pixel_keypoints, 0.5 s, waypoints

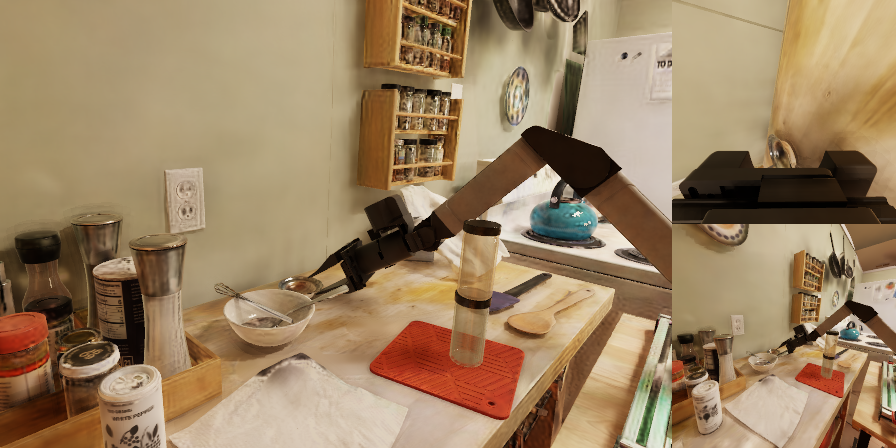R -37 118 802, -81 39 44, 44 90 2, 33. Camera 336, 3 -97 -23

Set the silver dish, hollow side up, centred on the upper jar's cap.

R533561499478580498489611497
